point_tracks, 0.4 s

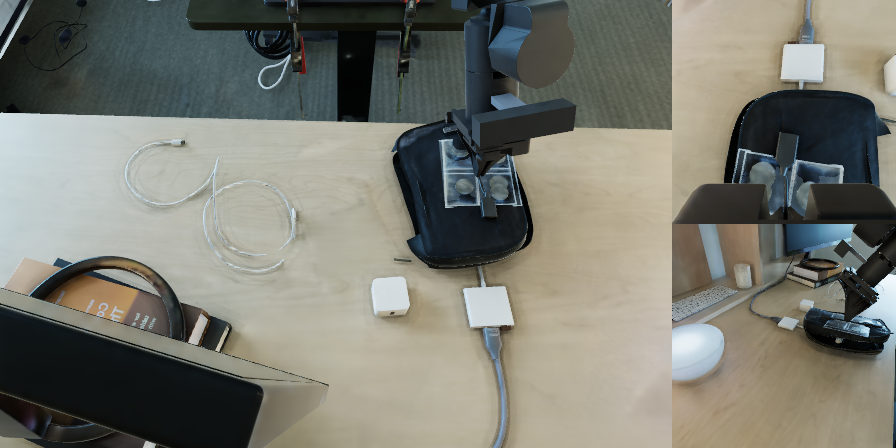R 196 -77 588, 18 83 53, -98 17 6, 3. Camera 565, 0 -46 -89
0: (478.9, 79.1, 0.525)
1: (487.4, 166.1, 0.588)
2: (470.6, 169.1, 0.589)

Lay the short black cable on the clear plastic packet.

0: (480.1, 76.9, 0.523)
1: (495.7, 163.0, 0.585)
2: (465.8, 168.5, 0.588)
